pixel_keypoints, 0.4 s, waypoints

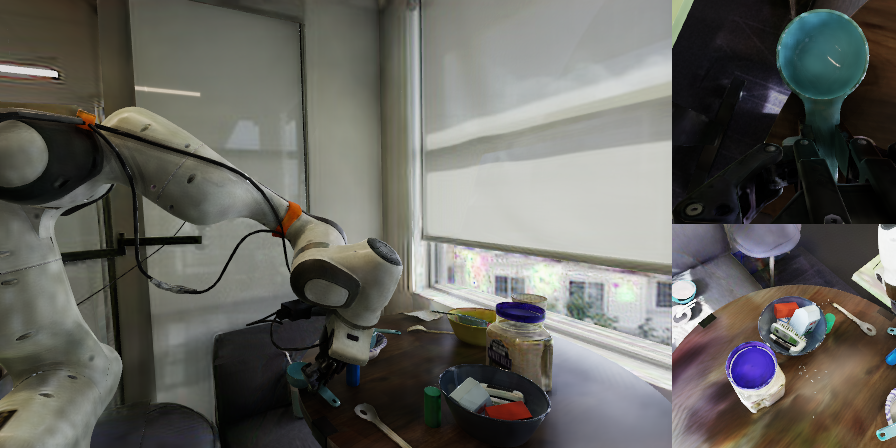R -38 335 673, -35 85 40, 69 -6 72, 19. Camera 397, -2 -100 -6

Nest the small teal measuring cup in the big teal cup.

R504643517482711522489705501
